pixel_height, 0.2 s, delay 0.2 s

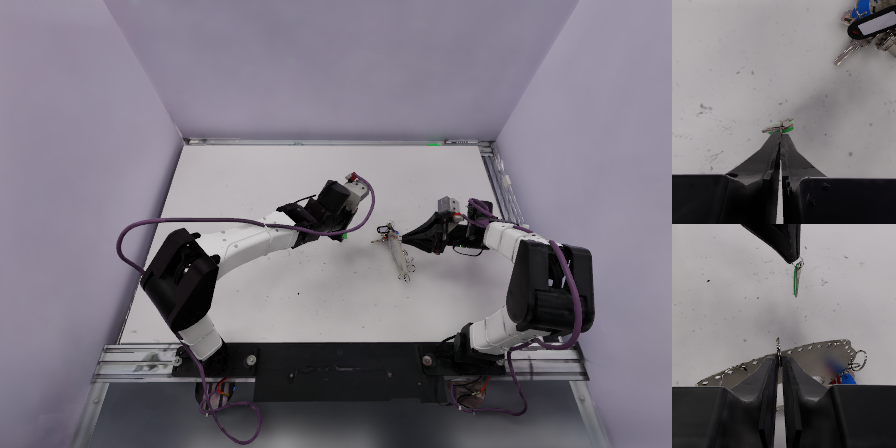R 189 720 393, -98 7 16, 17 6 98, 2. L 21 737 436, 44 72 54, 77 0 -63, 3. Camera 854, 0 86 52, 100 0 0

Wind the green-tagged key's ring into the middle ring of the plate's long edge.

R404237134500500500498 L346229102506533495497
